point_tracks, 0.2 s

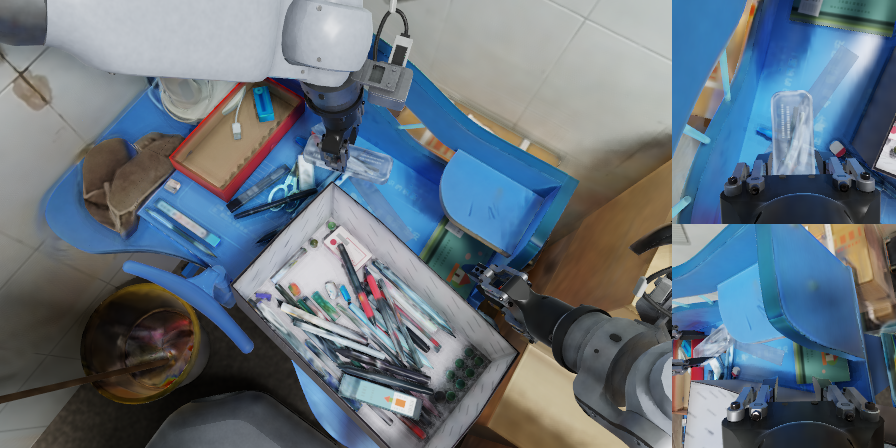R 184 73 662, -33 -23 91, 59 70 39, 40. L 17 -106 778, 9 30 95, -31 92 -26, 48. Camera 780, 1 -32 -95
0: (539.0, 314.6, 0.553)
1: (464.0, 263.7, 0.651)
2: (485.9, 293.5, 0.674)
10: (339.9, 117.3, 0.664)
11: (339.9, 175.5, 0.769)
12: (353.2, 137.0, 0.787)

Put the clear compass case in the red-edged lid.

0: (539.2, 314.3, 0.552)
1: (464.1, 263.5, 0.650)
2: (485.9, 293.3, 0.674)
10: (318.7, 110.1, 0.664)
11: (326.3, 164.8, 0.771)
12: (331.5, 133.7, 0.786)
